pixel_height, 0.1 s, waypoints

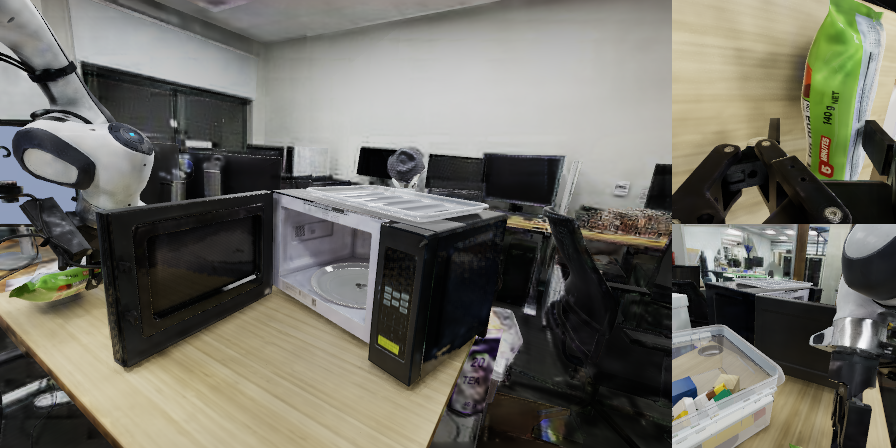R -508 289 630, -51 83 23, -75 -55 36, 62. Camera 363, 1 23 97, 100 -6 0

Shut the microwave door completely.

R097262110494498485499
